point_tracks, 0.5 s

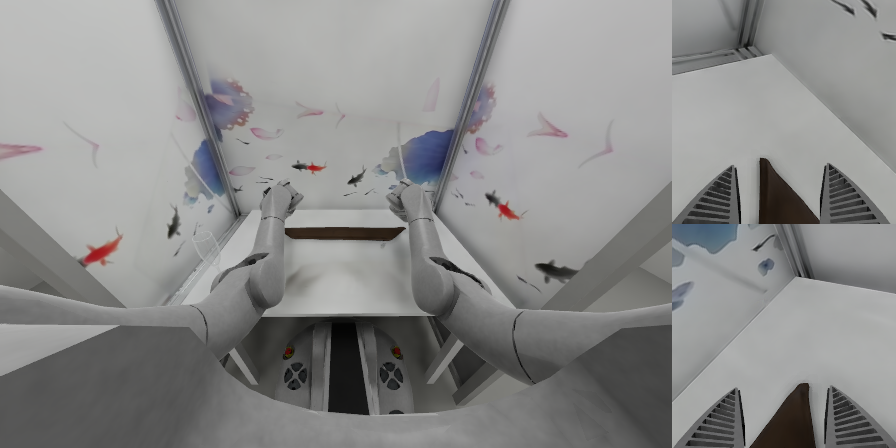R 322 -35 898, 34 17 93, 65 67 -36, 78. L -270 -30 910, -34 19 92, 64 -67 38, 79. Base. Camera 576, -1 -83 -55
0: (403.3, 210.5, 0.787)
1: (395.5, 210.0, 0.916)
2: (411.6, 223.4, 0.881)
10: (282.0, 211.6, 0.799)
11: (287.7, 211.2, 0.928)
12: (272.3, 224.8, 0.891)
base: (0.000, 0.000, 0.000)

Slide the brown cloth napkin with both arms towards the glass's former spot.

0: (402.8, 211.2, 0.788)
1: (394.8, 210.5, 0.917)
2: (411.2, 224.2, 0.881)
10: (282.7, 211.8, 0.800)
11: (288.3, 211.4, 0.929)
12: (272.9, 225.1, 0.891)
